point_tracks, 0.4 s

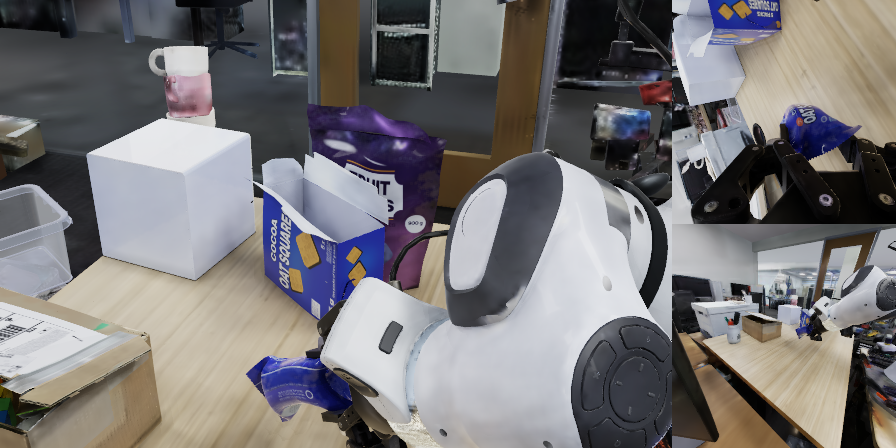R -7 143 655, -43 19 88, 24 97 -9, 51. Camera 532, 0 -89 -46
0: (395.3, 384.0, 0.549)
1: (318.6, 345.0, 0.658)
2: (337.3, 423.1, 0.652)

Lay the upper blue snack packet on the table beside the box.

0: (391.2, 386.6, 0.550)
1: (315.7, 348.4, 0.659)
2: (333.5, 425.9, 0.652)
